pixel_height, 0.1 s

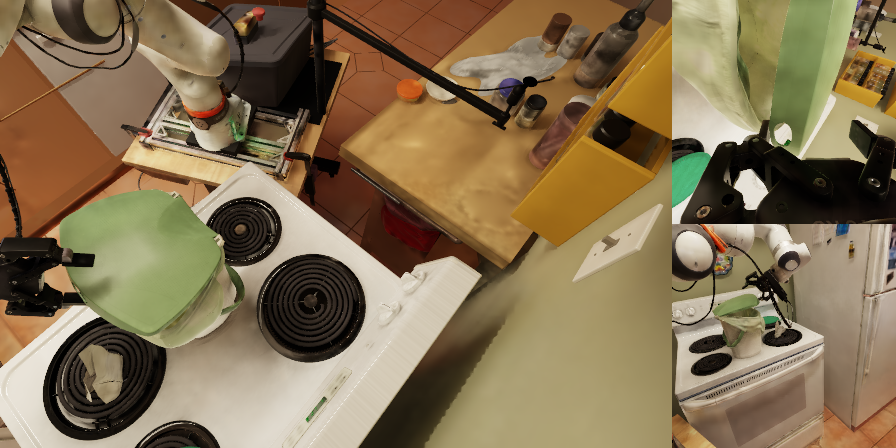R -373 546 176, 86 49 14, 41 -82 40, 88. Camera 826, 1 89 45, 100 -1 0

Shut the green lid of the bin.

R096286255508503488500
